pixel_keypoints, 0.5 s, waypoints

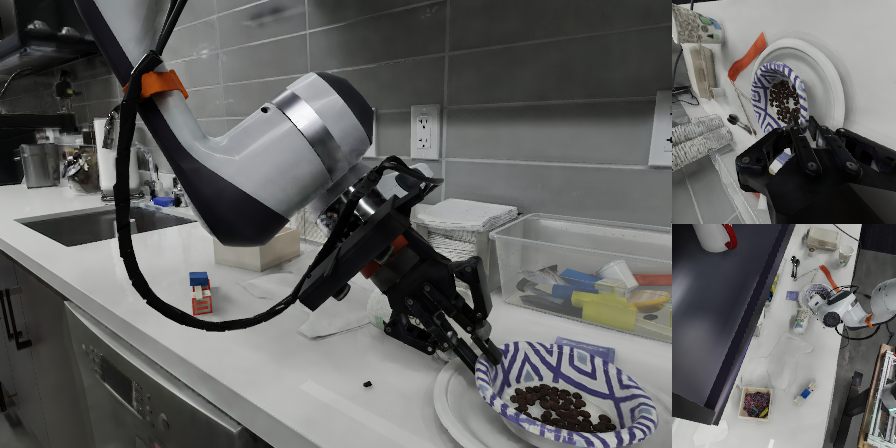R 150 136 461, 64 75 -16, -60 62 50, 21. Camera 288, -3 -97 -22

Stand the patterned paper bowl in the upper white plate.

R524467502625564479577623509
